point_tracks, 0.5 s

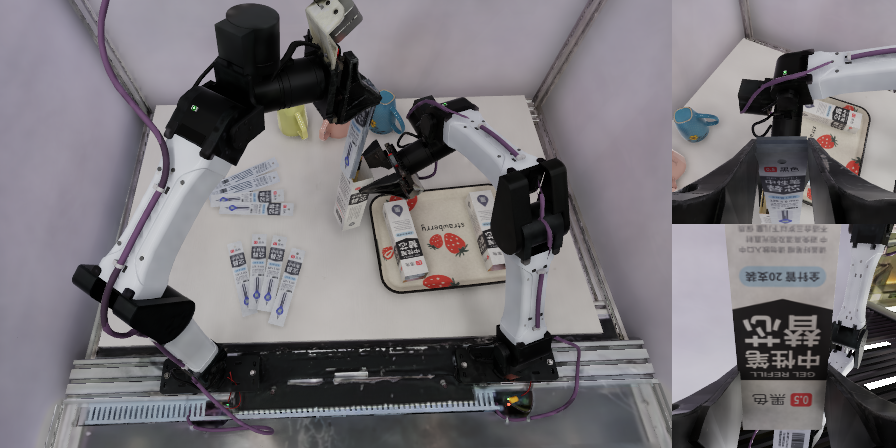R 48 -90 809, -86 48 19, 37 83 -42, 54. L 47 -200 595, 88 -32 36, 46 76 -45, 34. Camera 907, -1 -46 -89
0: (414.0, 148.1, 0.786)
1: (353.0, 164.6, 0.824)
2: (367.7, 193.8, 0.793)
10: (292.9, 105.1, 0.552)
11: (377.1, 99.4, 0.583)
12: (358.8, 77.0, 0.607)

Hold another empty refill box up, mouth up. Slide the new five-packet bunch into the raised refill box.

0: (414.6, 148.8, 0.786)
1: (354.7, 167.4, 0.822)
2: (367.4, 192.4, 0.796)
10: (294.7, 99.3, 0.553)
11: (380.2, 91.8, 0.574)
12: (367.6, 71.6, 0.592)
